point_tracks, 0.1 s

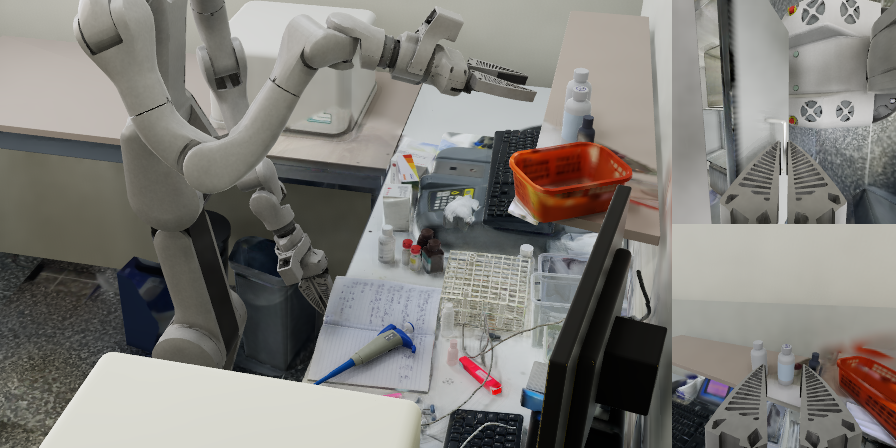R 329 -242 1785, 96 21 19, 5 53 -85, 59. L -15 213 2492, 43 81 39, -87 27 41, 10. Base. Camera 1256, 0 -85 -53
0: (459.3, 70.2, 1.762)
1: (518.3, 77.6, 1.819)
2: (527.7, 96.1, 1.752)
10: (308.4, 271.8, 2.446)
11: (324.8, 311.9, 2.499)
12: (335.4, 309.1, 2.486)
base: (0.000, 0.000, 0.000)

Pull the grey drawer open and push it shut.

0: (462.4, 70.5, 1.758)
1: (522.4, 79.1, 1.809)
2: (530.4, 95.1, 1.751)
10: (314.7, 272.3, 2.444)
11: (331.3, 312.3, 2.497)
12: (341.7, 309.5, 2.484)
